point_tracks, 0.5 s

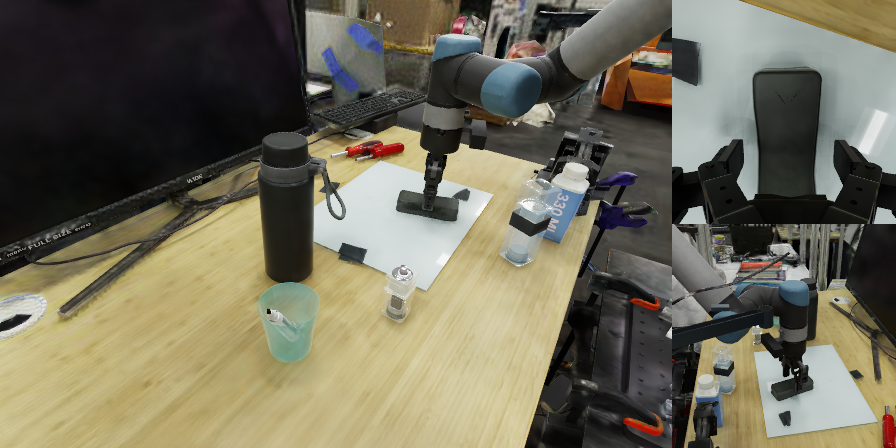R 195 -59 833, -3 84 55, -28 52 -81, 68. Camera 450, 4 -83 -56
0: (439.9, 141.1, 0.767)
1: (431.8, 186.5, 0.868)
2: (427.8, 205.9, 0.797)

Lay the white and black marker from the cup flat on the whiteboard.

0: (441.0, 131.8, 0.758)
1: (432.3, 178.4, 0.860)
2: (428.3, 197.6, 0.789)
